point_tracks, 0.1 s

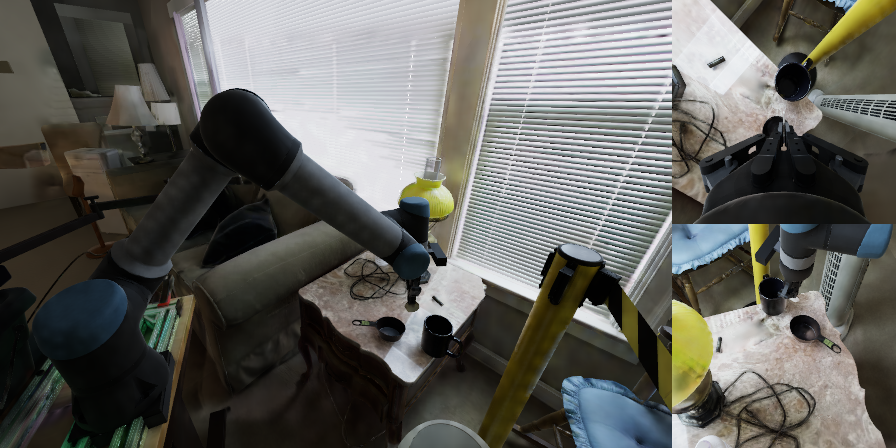R 225 219 804, 7 93 36, -6 37 -93, 3. Camera 732, 0 -89 -45
0: (412.8, 262.1, 0.760)
1: (410.9, 295.2, 0.815)
2: (412.3, 299.9, 0.794)

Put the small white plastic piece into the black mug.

0: (442.5, 259.9, 0.764)
1: (437.6, 297.2, 0.800)
2: (440.5, 300.5, 0.780)
